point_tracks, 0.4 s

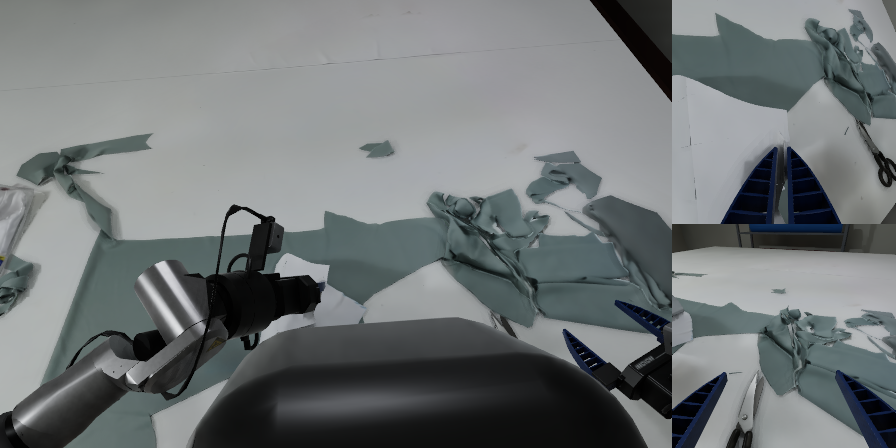R 399 152 748, -43 -49 75, 89 -37 27, 102. L -31 107 817, 56 -1 83, 81 -17 -55, 8. Camera 838, -2 -62 -78
0: (671.0, 381.2, 0.658)
1: (566.1, 340.7, 0.732)
2: (625.9, 306.9, 0.764)
10: (268.8, 298.2, 0.717)
11: (324.0, 287.3, 0.809)
12: (310.6, 288.9, 0.825)

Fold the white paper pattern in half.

10: (297.2, 308.7, 0.733)
11: (346.4, 300.9, 0.827)
12: (336.7, 301.3, 0.838)
